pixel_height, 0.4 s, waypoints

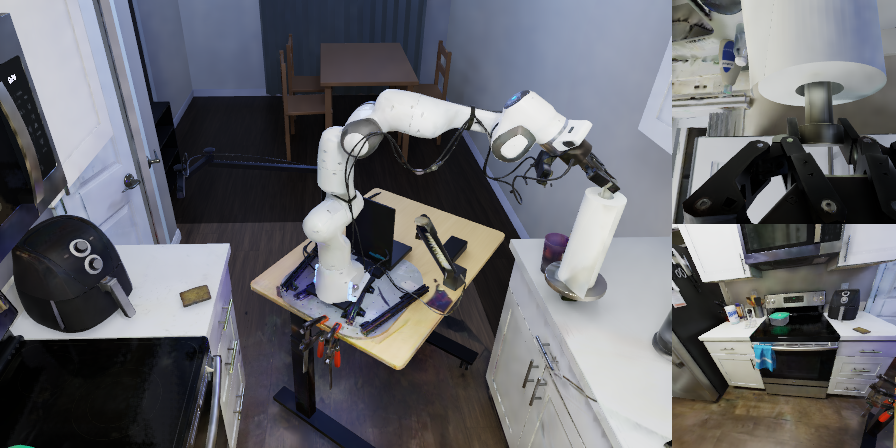R 716 642 1137, 77 59 -23, 28 2 96, 37. Camera 1160, 0 56 83, 100 0 0

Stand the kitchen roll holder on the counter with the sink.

R640231389501502497463
